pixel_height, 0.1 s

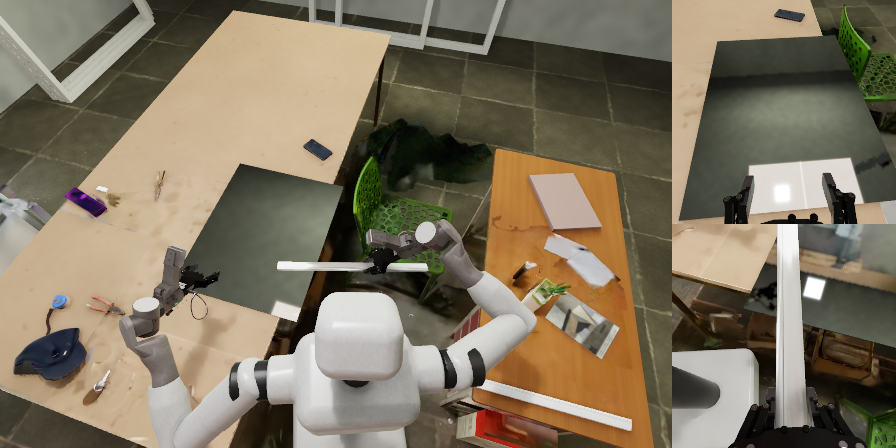R 95 1070 526, -69 73 -1, -1 1 100, 31. L -420 1034 494, 28 58 76, 94 -2 -33, 70. Camera 1288, -1 84 54, 100 1 0

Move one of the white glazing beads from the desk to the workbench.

R369266213501499494469
